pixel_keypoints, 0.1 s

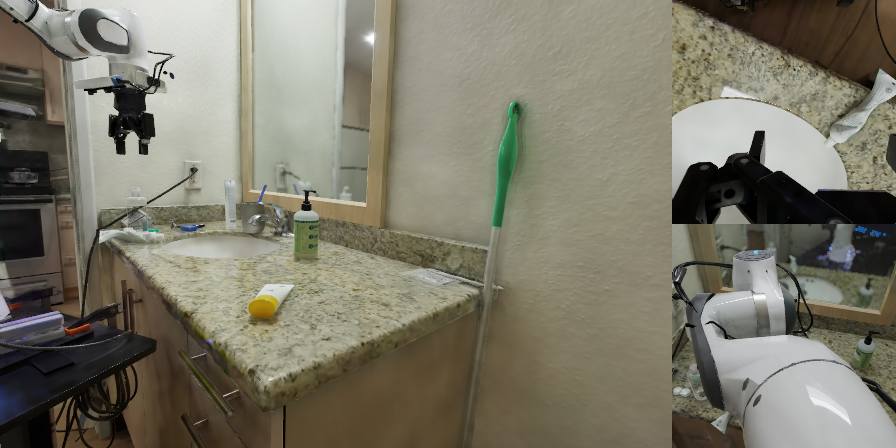R -536 -181 888, -5 99 12, -90 -9 42, 88. Camera 228, 3 -99 -15

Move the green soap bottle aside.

R303328499318398497294399504
